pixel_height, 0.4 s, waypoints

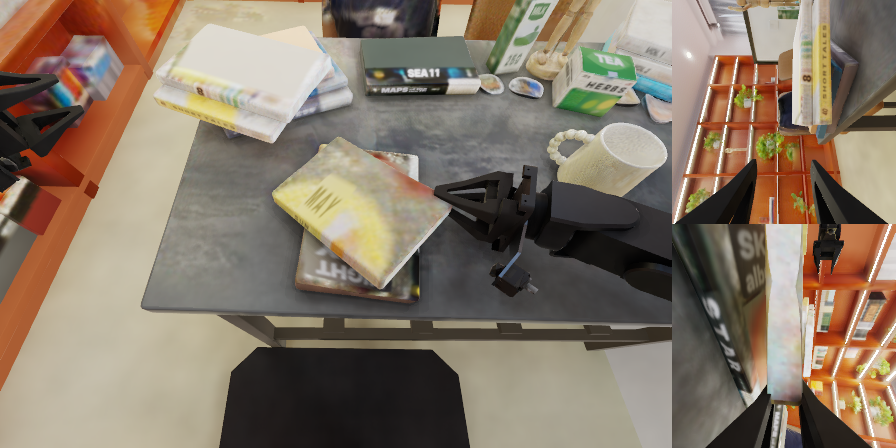R 141 327 215, -92 16 36, -14 -99 7, 18. L -348 259 320, 79 5 62, -4 100 -3, 42. Base. Camera 387, 0 88 47, 100 0 0

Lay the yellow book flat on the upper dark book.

R440200060500499499482 L060097128500500500501 B500500499
